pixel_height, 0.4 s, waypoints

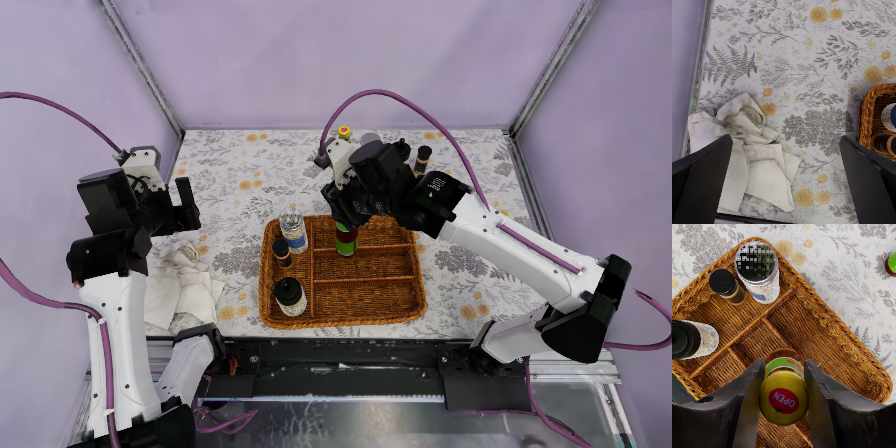R -2 582 375, -60 64 49, 63 -1 78, 31. L -343 578 369, -10 58 81, 99 1 11, 85. Camera 855, -2 86 50, 100 2 0

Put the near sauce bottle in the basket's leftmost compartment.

R281232254500474500487 L174212277500500500501
